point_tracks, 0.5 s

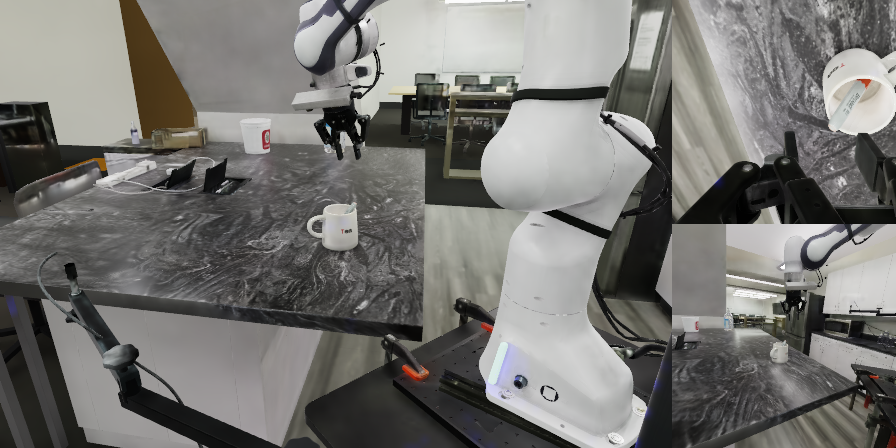R 31 -168 1090, 21 86 46, -89 -2 45, 44. Camera 524, 0 -93 -38
0: (338.6, 106.2, 1.035)
1: (361.0, 154.2, 1.076)
2: (337.0, 155.5, 1.105)

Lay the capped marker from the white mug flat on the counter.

0: (329.7, 127.8, 1.106)
1: (352.4, 171.7, 1.142)
2: (337.2, 169.0, 1.187)
